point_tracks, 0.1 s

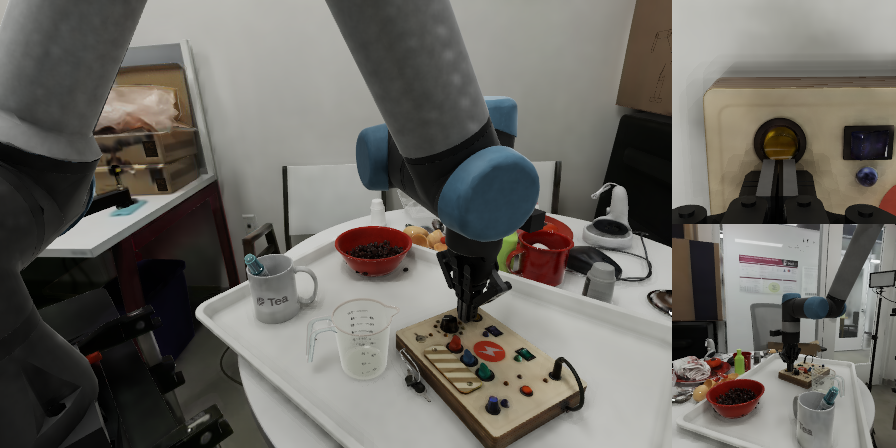R 198 129 552, 7 92 39, 41 33 -85, 1. Camera 406, -8 -92 -39
0: (473.4, 237.3, 0.506)
1: (462.2, 305.4, 0.561)
2: (472.3, 312.8, 0.543)

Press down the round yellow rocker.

0: (474.1, 238.8, 0.507)
1: (463.4, 306.7, 0.562)
2: (472.9, 313.7, 0.545)
